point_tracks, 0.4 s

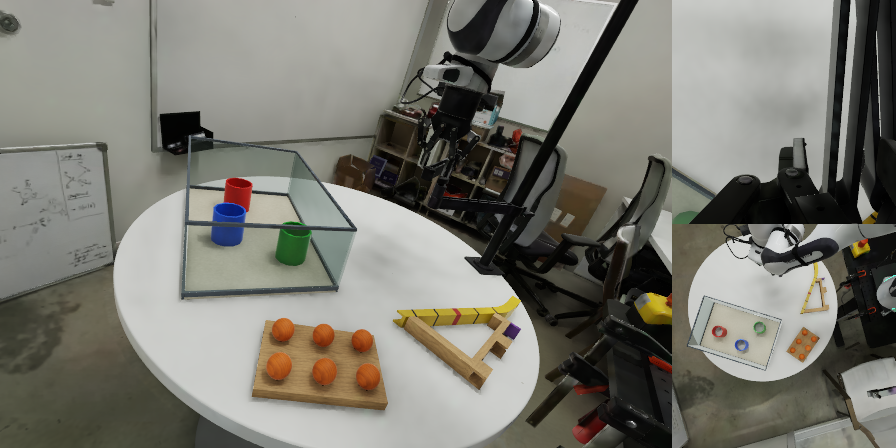R 218 -126 726, -24 87 42, 82 41 -39, 43. Camera 397, 25 -86 -44
0: (455.7, 112.5, 0.675)
1: (421.1, 162.6, 0.738)
2: (448.0, 172.5, 0.714)

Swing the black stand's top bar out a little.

0: (441.6, 111.8, 0.691)
1: (409.3, 160.3, 0.758)
2: (433.5, 170.5, 0.729)
